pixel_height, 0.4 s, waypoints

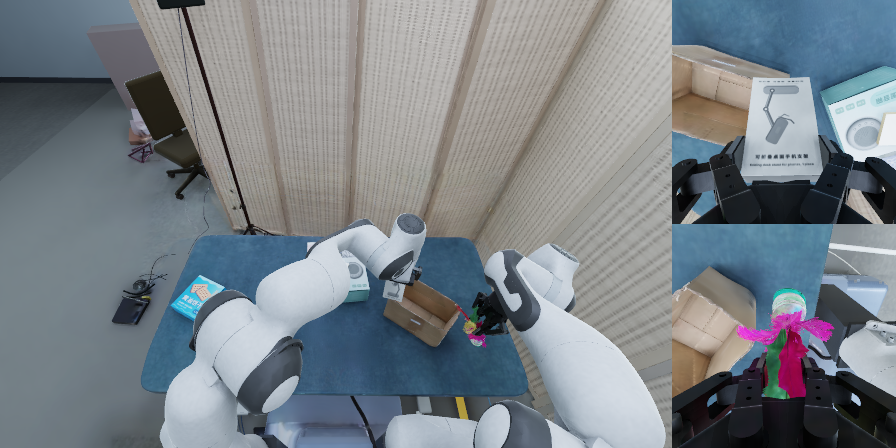R 433 842 354, -33 93 -15, 9 -13 -99, 28. L 219 841 525, 9 98 15, -95 3 31, 65. Camera 1121, 1 74 67, 100 -1 0

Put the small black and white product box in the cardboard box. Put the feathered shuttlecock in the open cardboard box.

R475324286499498505500 L416274285513523498460
